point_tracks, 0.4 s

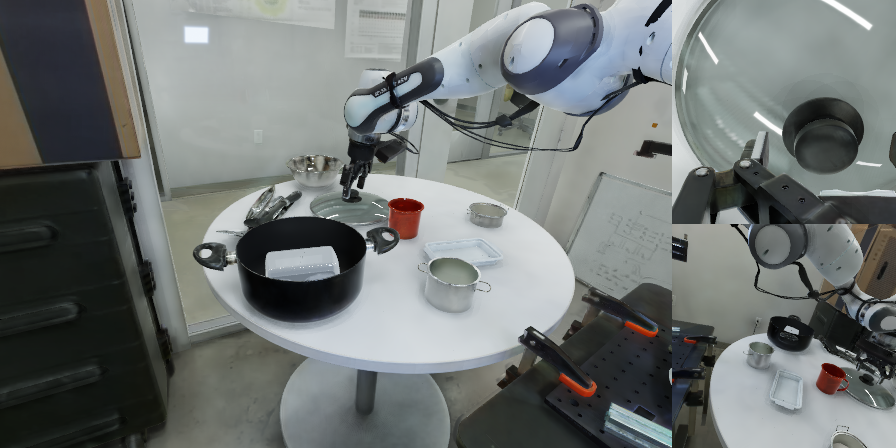R 50 -91 1054, -15 85 51, -51 38 -77, 82. Camera 446, 2 -89 -45
0: (360.3, 154.4, 0.993)
1: (360.9, 187.9, 1.094)
2: (344.4, 198.6, 1.015)

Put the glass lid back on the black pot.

0: (359.9, 154.8, 0.995)
1: (356.0, 190.4, 1.076)
2: (348.2, 195.7, 1.039)
